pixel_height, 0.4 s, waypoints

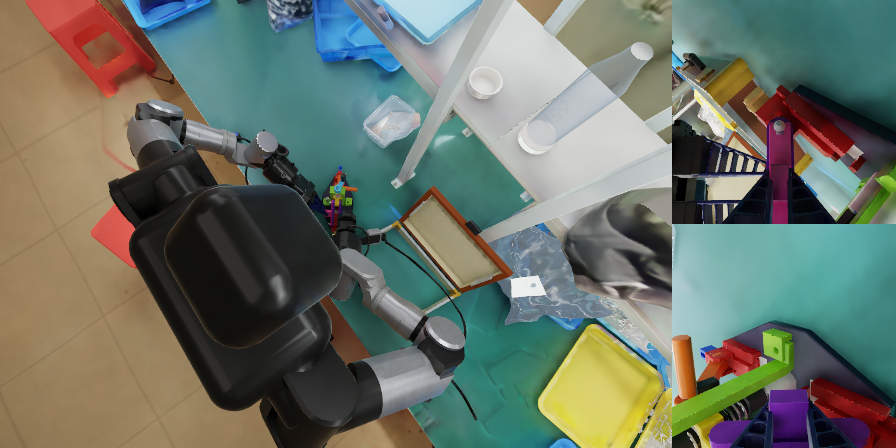R 26 978 256, 9 70 71, -5 71 -70, 22. L -37 983 266, 66 49 -57, 9 70 71, 11. Camera 1044, 0 97 23, 100 0 0

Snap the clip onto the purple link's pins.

R345216066500500500478 L326214058500500500489
